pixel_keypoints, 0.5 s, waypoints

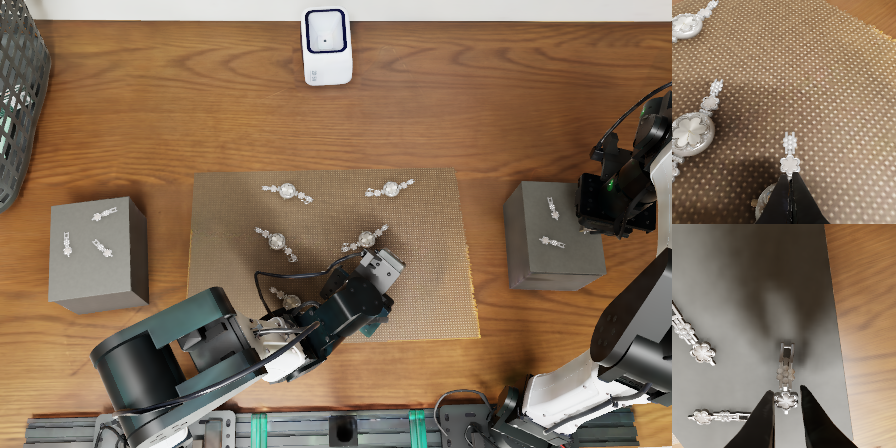R 378 3 843, -4 38 92, 97 23 -5, 11. L 70 86 902, 52 -36 78, 75 62 -21, 1. Camera 903, 3 -36 -93

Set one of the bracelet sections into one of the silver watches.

R762426472716477477734486475 L503640508546592507534578508
